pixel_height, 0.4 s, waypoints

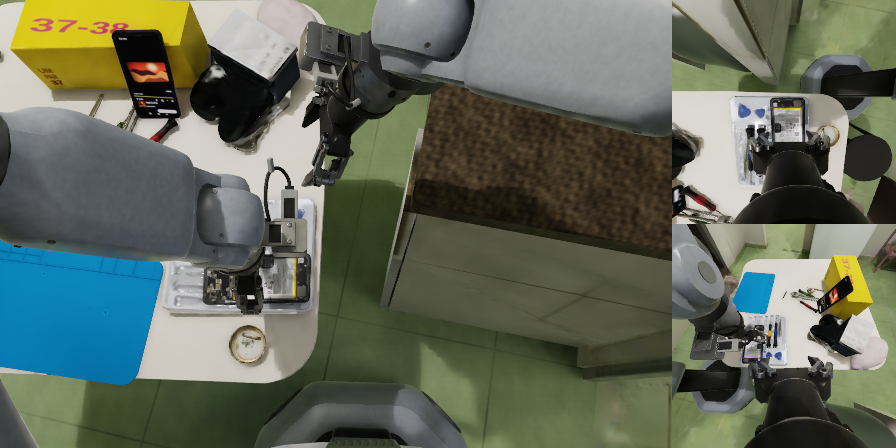R -72 671 320, -47 88 0, -1 0 100, 90. L -156 822 181, -3 100 1, 1 1 -100, 87. Camera 850, -4 95 31, 100 4 0

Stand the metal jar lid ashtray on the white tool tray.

R305155179 L259279028500500500501
